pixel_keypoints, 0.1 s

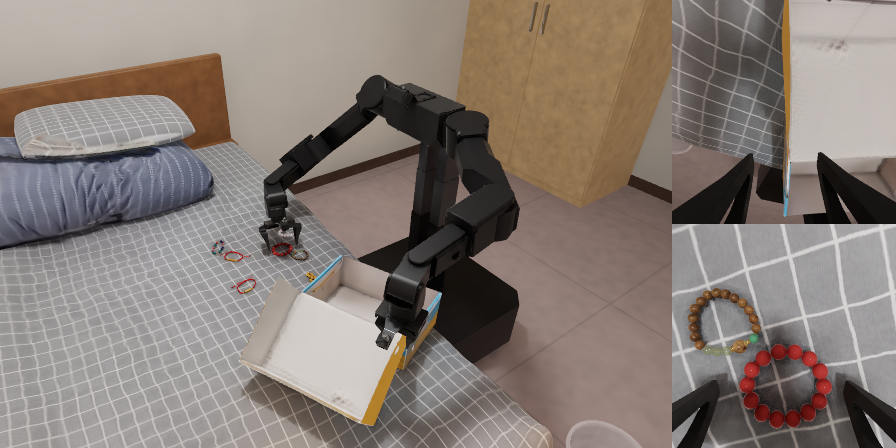R -192 74 1793, 12 96 23, -94 19 -28, 98. L 142 262 1140, -1 78 62, -86 -32 39, 49. Camera 1097, 0 -83 -56

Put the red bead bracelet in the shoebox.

R442485503465528504430538502 L567617500547660501577681499
